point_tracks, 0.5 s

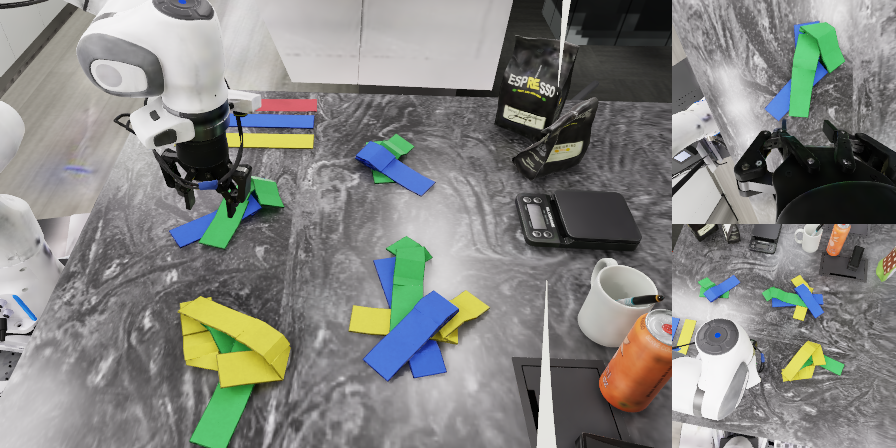R -204 -28 920, -5 68 73, 97 21 -12, 66. Camera 711, 1 -72 -70
0: (202.6, 149.8, 0.833)
1: (186.5, 201.6, 0.926)
2: (236.2, 212.4, 0.915)

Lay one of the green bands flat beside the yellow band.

0: (201.4, 148.9, 0.835)
1: (185.6, 200.8, 0.927)
2: (234.4, 213.2, 0.914)
